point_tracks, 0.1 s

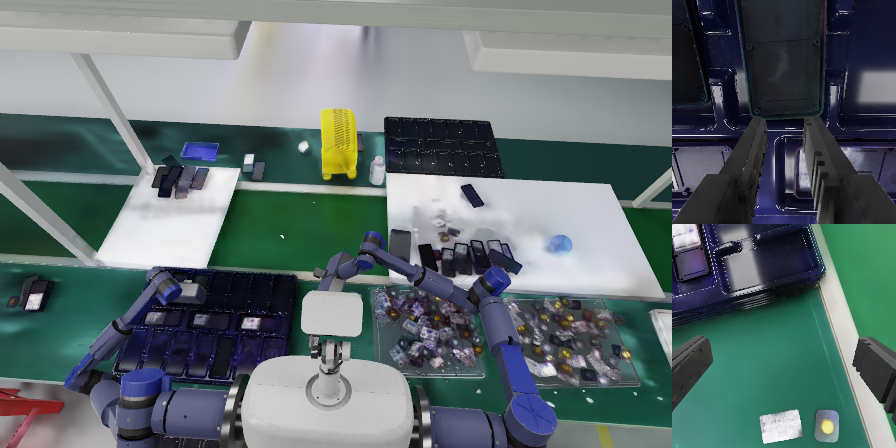R -55 201 1225, -49 34 81, 34 -78 53, 73. L -515 274 1288, 0 46 89, 100 6 -3, 18. Camera 1308, 1 -56 -83
0: (337.1, 275.5, 1.128)
1: (314.6, 295.6, 1.200)
2: (324.7, 271.7, 1.250)
10: (177.9, 291.3, 1.181)
11: (196.2, 301.4, 1.288)
12: (185.7, 300.7, 1.289)

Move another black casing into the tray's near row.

0: (336.8, 276.0, 1.129)
1: (314.2, 296.2, 1.201)
2: (324.4, 272.3, 1.251)
10: (161.4, 283.7, 1.190)
11: (181.2, 293.4, 1.298)
12: (170.7, 292.9, 1.299)
